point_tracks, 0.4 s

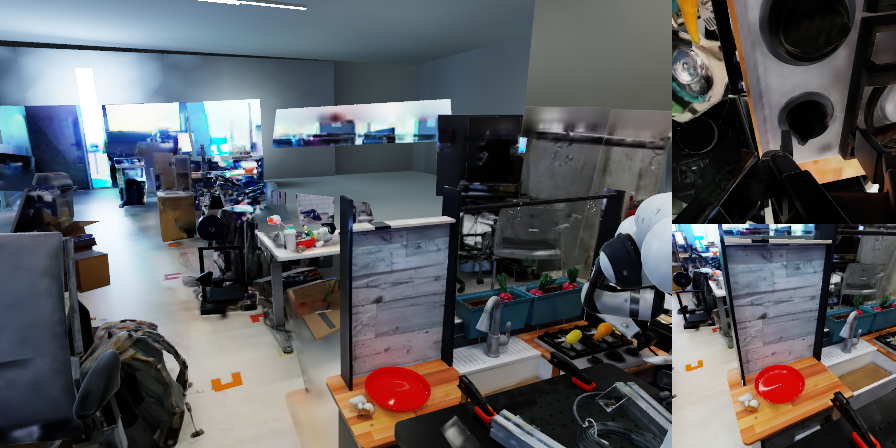R 956 382 1237, 32 81 49, -28 -41 87, 50. Camera 691, 0 -97 -24
0: (634.2, 316.5, 1.179)
1: (642.9, 349.9, 1.206)
2: (622.1, 335.1, 1.268)

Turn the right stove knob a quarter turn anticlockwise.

0: (634.6, 316.6, 1.180)
1: (643.4, 350.1, 1.206)
2: (622.7, 335.4, 1.268)
